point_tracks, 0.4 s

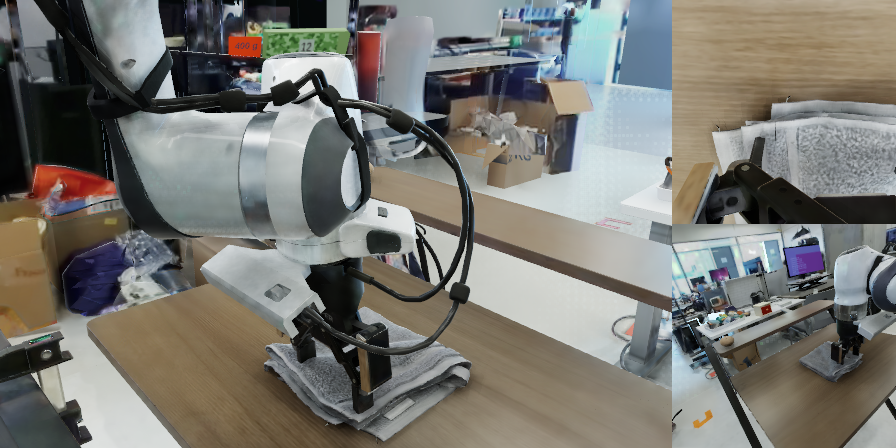R -2 176 637, 6 92 39, -66 -25 71, 85. Camera 395, 0 -94 -34
0: (326.2, 290.4, 0.591)
1: (368.4, 413.6, 0.600)
2: (303.3, 368.7, 0.675)

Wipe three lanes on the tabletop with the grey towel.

0: (256.0, 293.0, 0.631)
1: (296.6, 407.9, 0.641)
2: (243.7, 365.9, 0.716)
